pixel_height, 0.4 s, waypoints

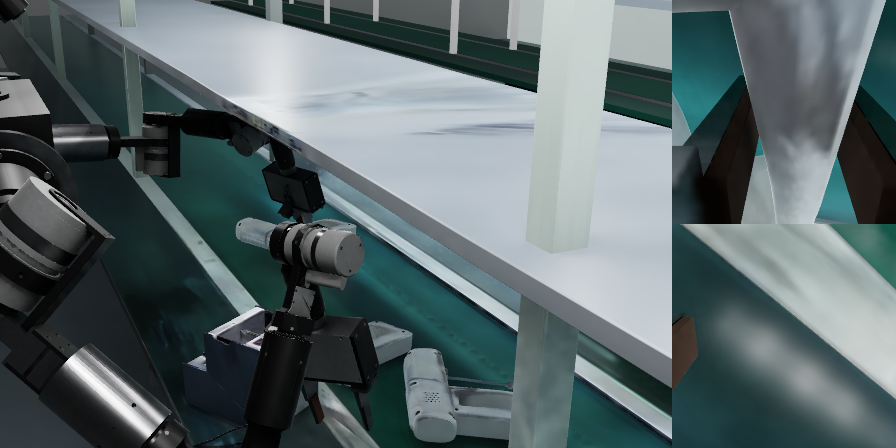R 10 663 1050, 24 96 11, 87 -16 -47, 74. L -68 663 1847, 23 94 23, -71 0 71, 21. Camera 730, 0 33 94, 100 0 0

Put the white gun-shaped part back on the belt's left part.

L308229067500501500479
